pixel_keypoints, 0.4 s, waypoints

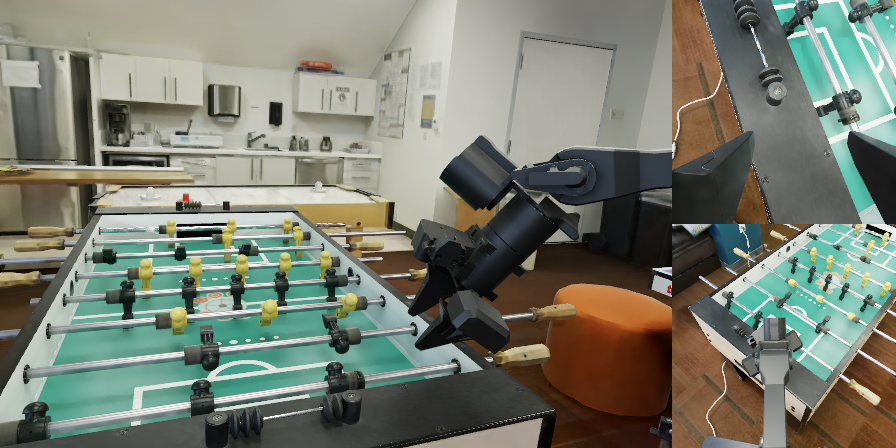R 103 122 557, -61 72 34, 2 -41 91, 61. Camera 489, 6 -97 -22

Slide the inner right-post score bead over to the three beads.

R577618525526759519508699484
